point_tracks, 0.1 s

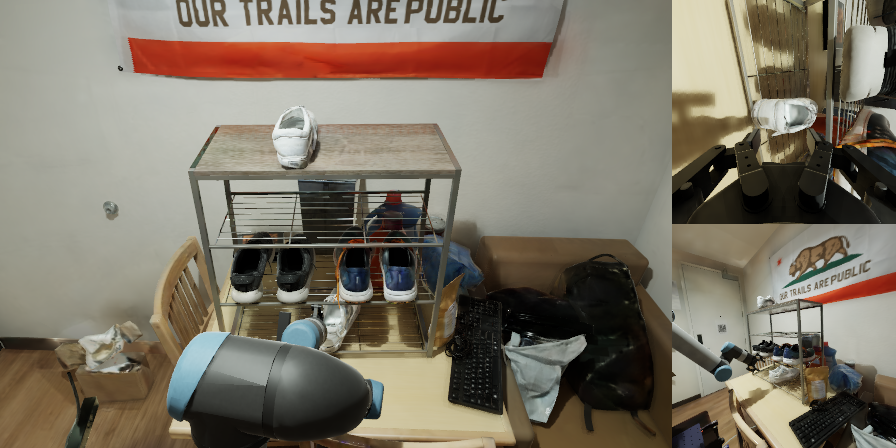R -47 282 1219, 10 15 98, 8 -99 14, 58. Camera 1090, 0 -84 -54
0: (311.8, 333.0, 1.101)
1: (317.2, 344.2, 1.214)
2: (319.9, 314.5, 1.225)

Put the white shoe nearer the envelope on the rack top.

0: (313.6, 345.8, 1.121)
1: (319.1, 355.5, 1.234)
2: (321.9, 326.1, 1.245)
